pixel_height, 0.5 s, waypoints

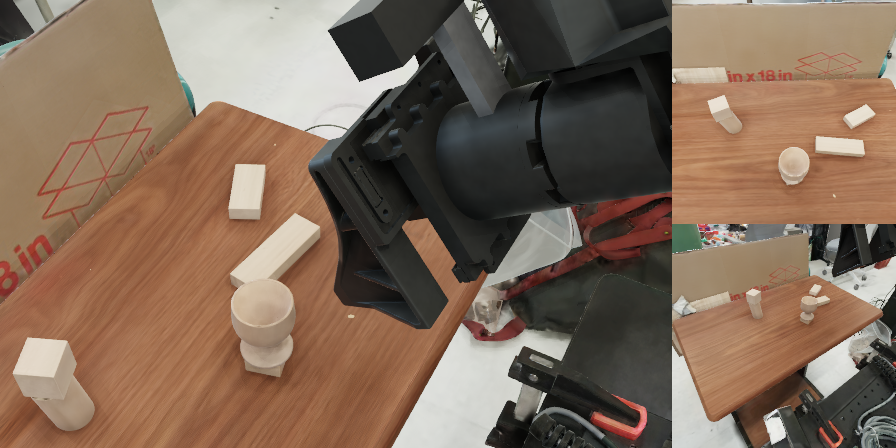R 30 367 329, -67 61 42, 52 -1 85, 73. Camera 572, 0 72 69, 100 0 0

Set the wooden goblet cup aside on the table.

R330302118494503493500
